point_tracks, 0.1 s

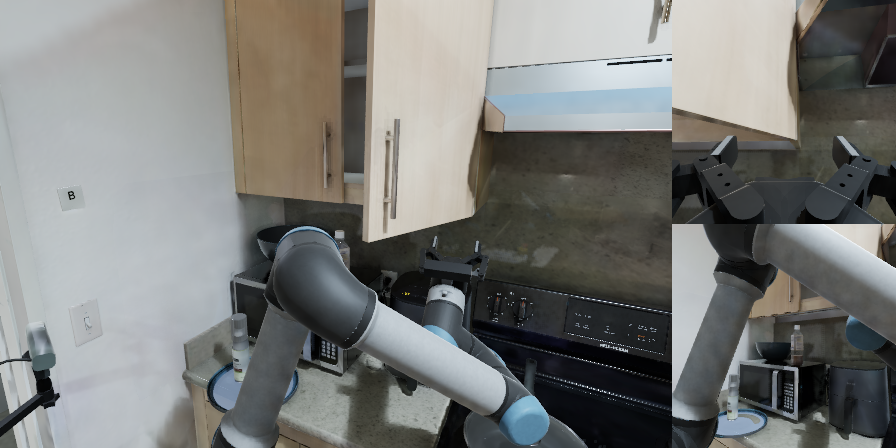R 283 45 891, 34 -67 66, 92 9 -37, 85. Camera 806, 0 -97 -23
0: (449.0, 282.4, 0.813)
1: (433.5, 240.5, 0.911)
2: (479.7, 245.5, 0.872)

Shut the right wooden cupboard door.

0: (448.4, 273.0, 0.809)
1: (432.9, 232.0, 0.908)
2: (479.2, 236.6, 0.869)
